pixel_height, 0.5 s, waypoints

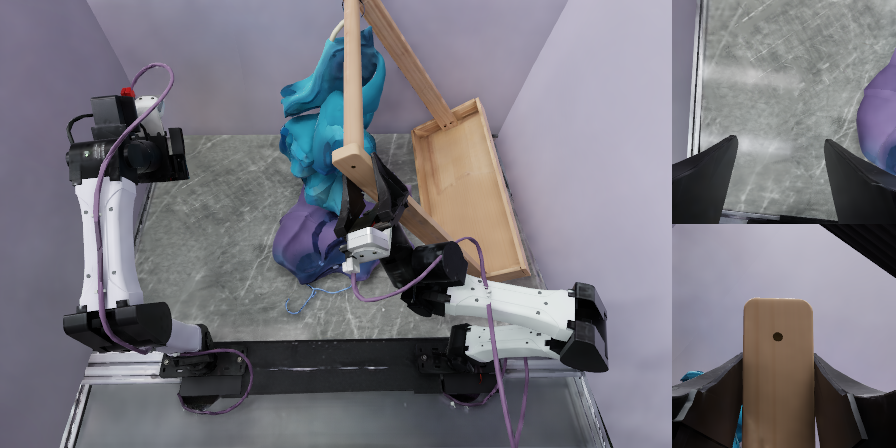R 42 462 384, -49 -64 59, 79 -61 -1, 49. L -353 623 506, -7 73 68, 99 0 11, 71. Camera 956, 1 86 52, 100 -1 0

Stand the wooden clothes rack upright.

R382164507501492502457 L167172332500499500501
